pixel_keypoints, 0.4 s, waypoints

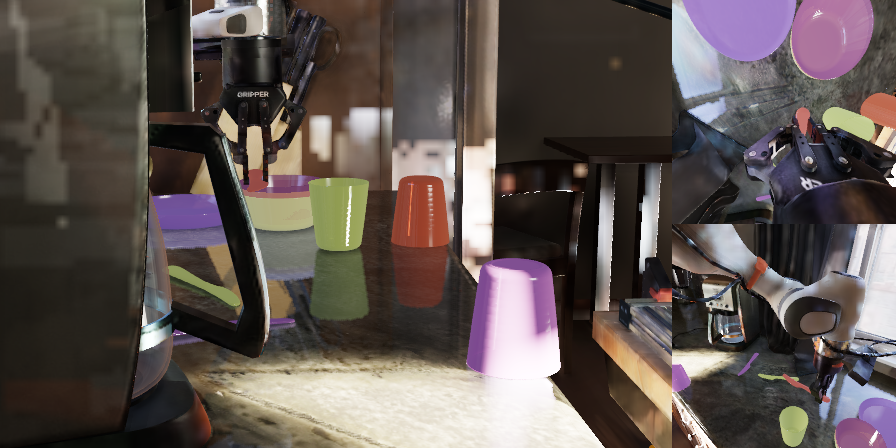R -103 -64 1275, 1 98 18, 100 -3 9, 21. Camera 271, 0 -98 -19

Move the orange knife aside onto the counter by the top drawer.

R400353511393491512409490511
